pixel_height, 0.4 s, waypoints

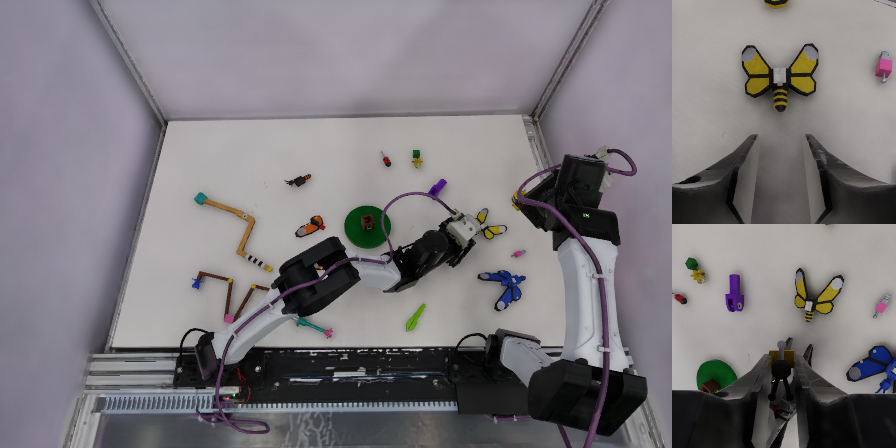R 371 740 445, 18 70 69, 67 43 -61, 17. L 297 930 458, 80 20 57, 58 1 -81, 33. Camera 968, -3 88 48, 100 3 0

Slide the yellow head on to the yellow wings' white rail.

R524205226499500500483 L469234045501499495500
